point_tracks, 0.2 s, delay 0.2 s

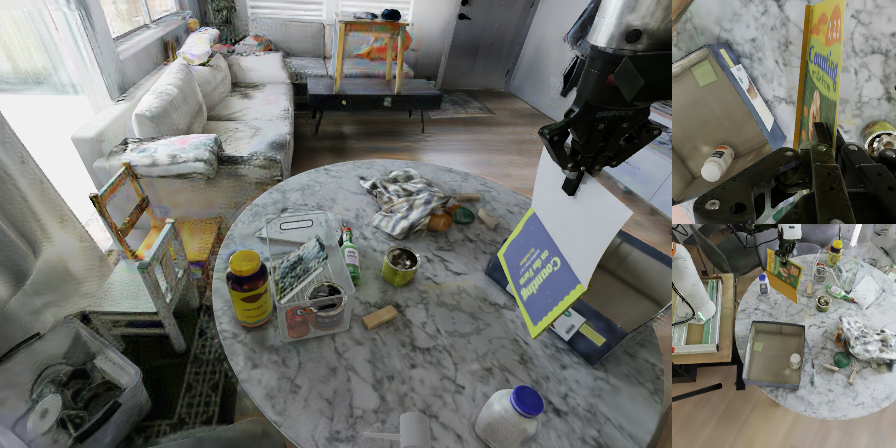R 321 -53 436, 8 78 62, -100 4 7, 5. Camera 601, 5 -77 -63
0: (615.6, 92.7, 0.361)
1: (584.3, 184.3, 0.435)
2: (564.9, 185.2, 0.437)

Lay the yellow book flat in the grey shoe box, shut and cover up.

0: (633.9, 86.1, 0.386)
1: (599.9, 175.1, 0.457)
2: (583.8, 174.5, 0.461)
